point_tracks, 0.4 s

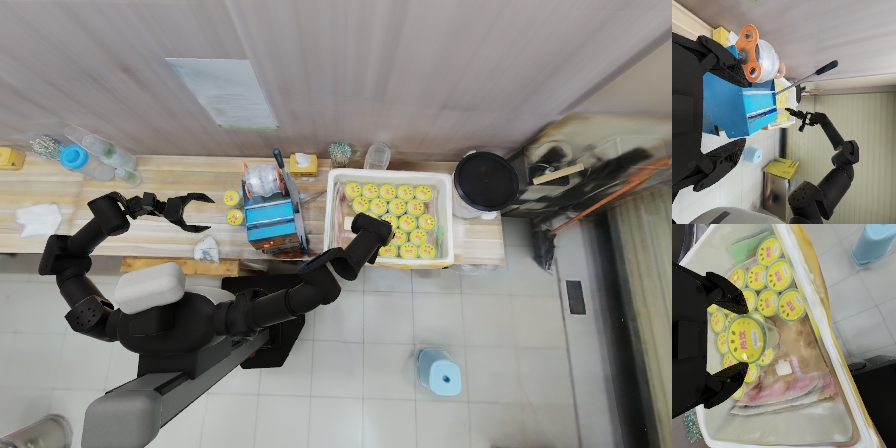R 191 22 1207, 10 -4 99, -92 -39 7, 83. L -464 -35 1025, 95 12 28, -5 97 -22, 92. Camera 1456, -1 -22 -98
0: (379.9, 230.6, 1.088)
1: (388.9, 233.3, 1.203)
2: (367.7, 224.3, 1.211)
10: (180.3, 210.9, 0.991)
11: (212.9, 229.3, 1.013)
12: (217.4, 201.0, 1.038)

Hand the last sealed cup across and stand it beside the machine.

0: (348.7, 214.0, 0.987)
1: (355.8, 213.4, 1.110)
2: (335.3, 208.0, 1.101)
